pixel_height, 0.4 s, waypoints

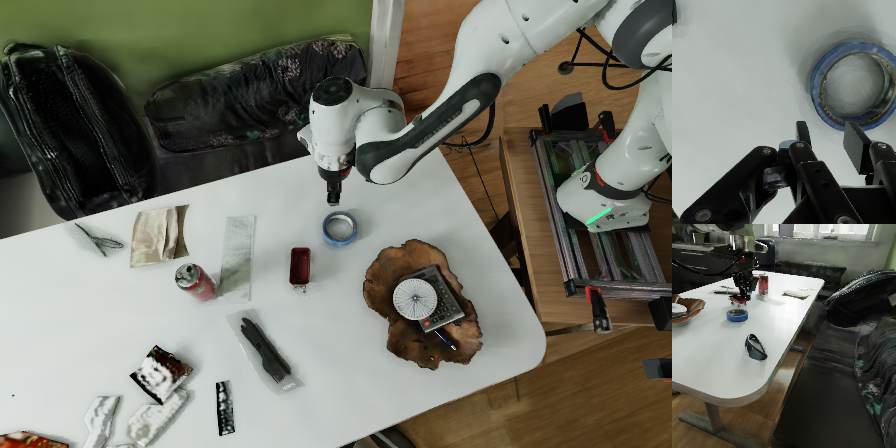R -2 770 473, 1 100 1, -5 1 -100, 33. Camera 878, 0 89 45, 100 0 0

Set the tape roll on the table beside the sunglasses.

R341208049499502501501
